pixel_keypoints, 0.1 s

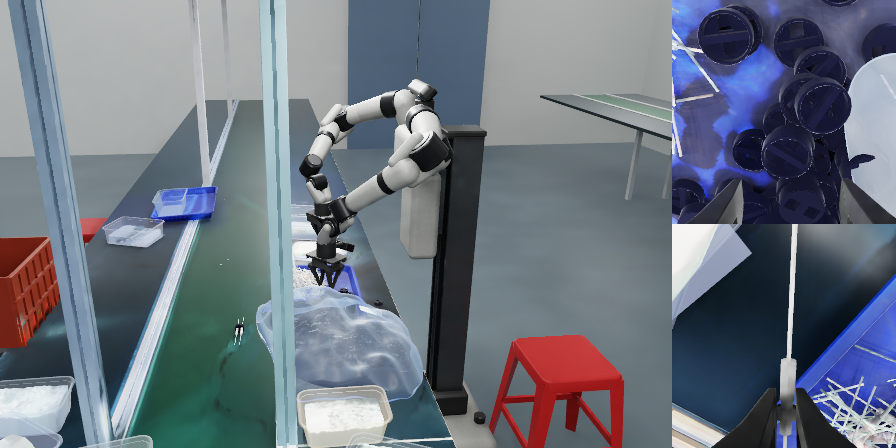R -44 50 1984, -1 93 36, 68 27 -68, 8. L -29 173 1713, -1 94 34, 78 22 -58, 40. Camera 833, 0 -94 -34

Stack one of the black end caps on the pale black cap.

R487471501485520499489522503 L490535500499596498481587501
